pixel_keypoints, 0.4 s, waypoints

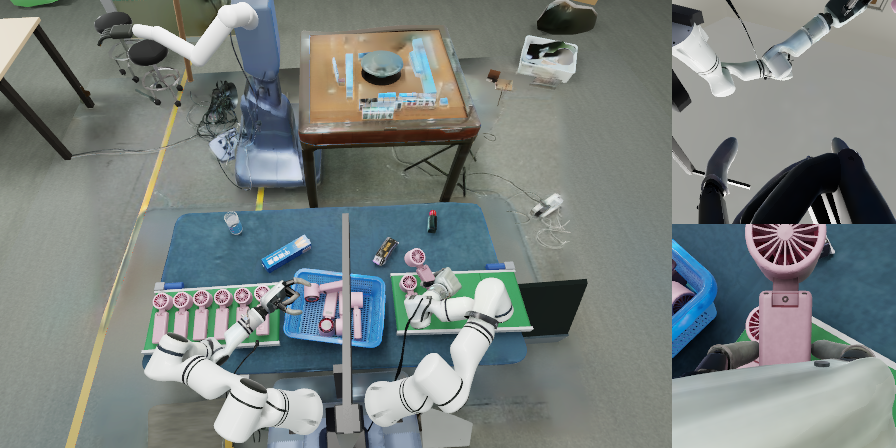R 333 200 1332, -42 7 91, 81 -43 40, 45, tips 0 92 126, -13 127 154, -14 79 84, -31 80 76, -48 86 70. L -102 238 1191, 86 -14 -49, 24 -75 62, 88, tips 19 71 141, 32 151 146, 27 79 92, 41 82 80, 57 89 63. Camera 1394, -2 -54 -84

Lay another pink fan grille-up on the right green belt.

R619612504596608515600608500t500500500i500500500r500500500 L439613500473588502463635497t500500500i500500500r500500500
